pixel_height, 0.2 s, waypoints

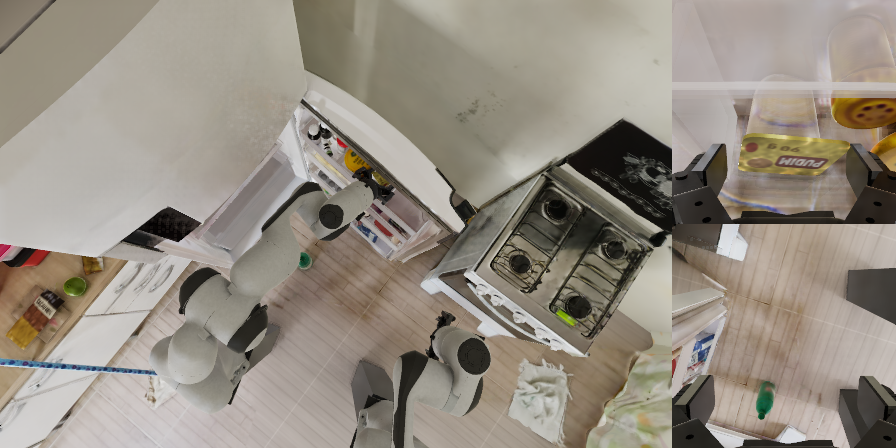R 281 1160 -110, 0 100 3, -36 3 -93, 85. L 149 1233 377, 50 69 52, -73 0 69, 70. Camera 1475, 0 98 18, 100 0 0

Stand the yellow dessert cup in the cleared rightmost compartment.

L384177236502502498499
